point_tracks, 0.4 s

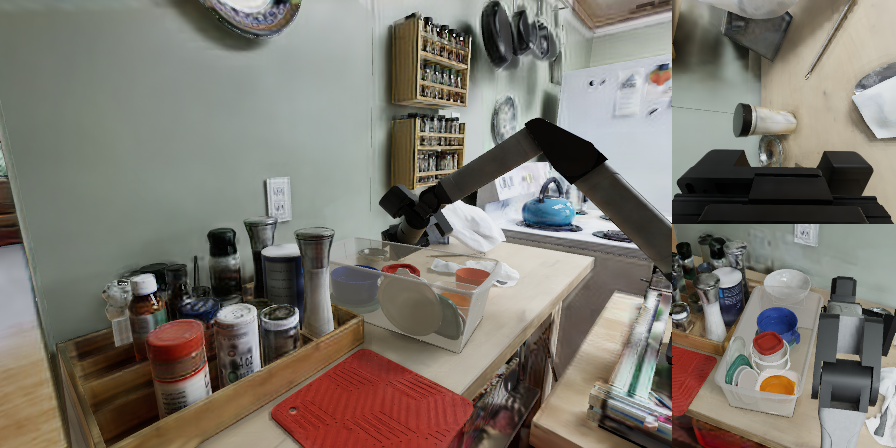R 144 80 906, -1 40 92, 43 83 -36, 36. Camera 312, -2 -98 -21
0: (395.1, 237.2, 0.796)
1: (382.9, 244.2, 0.916)
2: (392.6, 261.5, 0.896)

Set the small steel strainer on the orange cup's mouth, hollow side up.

0: (390.3, 243.1, 0.815)
1: (378.2, 248.4, 0.935)
2: (387.0, 265.6, 0.916)
